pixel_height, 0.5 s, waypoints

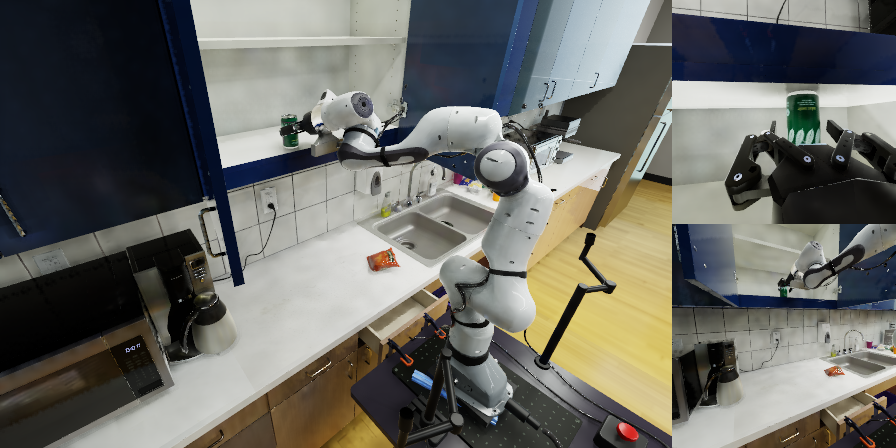R -154 293 1106, -66 37 65, -70 0 -71, 88. Camera 994, 0 52 86, 100 0 0

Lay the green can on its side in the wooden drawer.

R289131700499498500456
